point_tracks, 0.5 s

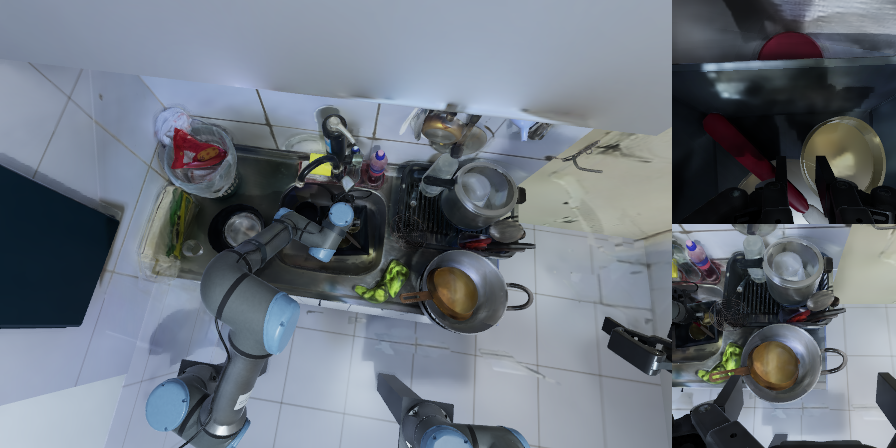R 437 149 486, 5 -21 98, 99 11 -3, 88. L 31 2 1333, 5 10 99, 100 1 -5, 22. Camera 1312, 0 -29 -96
0: (727.1, 382.0, 0.369)
1: (599.5, 322.0, 0.487)
2: (675.0, 331.0, 0.484)
10: (343.0, 221.1, 1.214)
11: (349.0, 224.5, 1.332)
12: (338.5, 224.4, 1.334)

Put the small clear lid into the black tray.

0: (726.9, 381.9, 0.369)
1: (599.4, 322.0, 0.488)
2: (674.9, 330.9, 0.485)
10: (336.7, 219.2, 1.150)
11: (346.1, 220.0, 1.268)
12: (329.2, 219.7, 1.271)
